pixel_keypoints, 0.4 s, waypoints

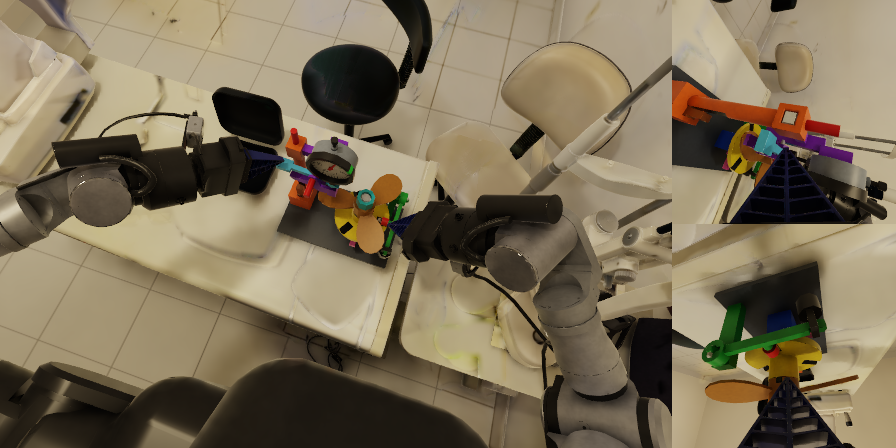R 112 5 679, -46 -4 89, -59 76 -27, 0. L -106 -118 621, 79 -29 55, 37 -49 -79, 0. Camera 786, 0 -33 -94

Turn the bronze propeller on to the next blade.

R603512461563496470556507470 L360424456430397460427408461
